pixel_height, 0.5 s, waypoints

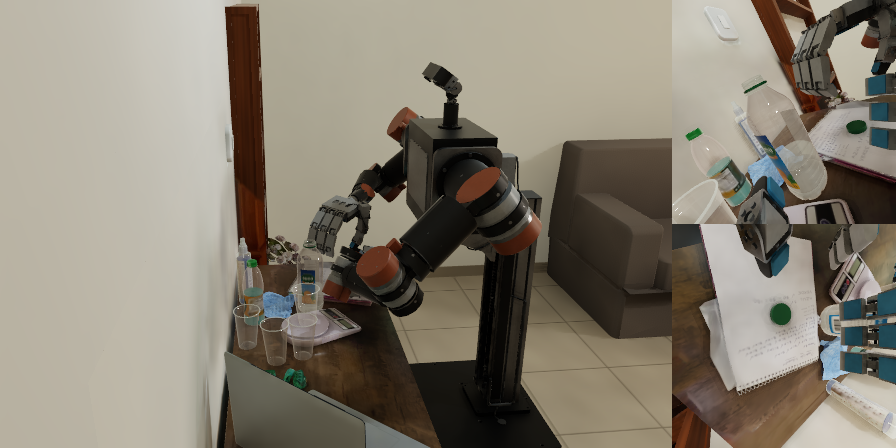R 21 793 1947, -10 99 -6, 85 12 51, 82, tips -101 -52 144, -125 -149 145, -99 -168 142, -72 -185 139. L 6 803 1729, -91 9 40, 40 0 92, 123, tips -103 42 146, -145 187 137, -116 204 136, -83 215 136. Camera 936, 0 34 94, 100 0 0

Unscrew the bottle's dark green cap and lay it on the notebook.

done
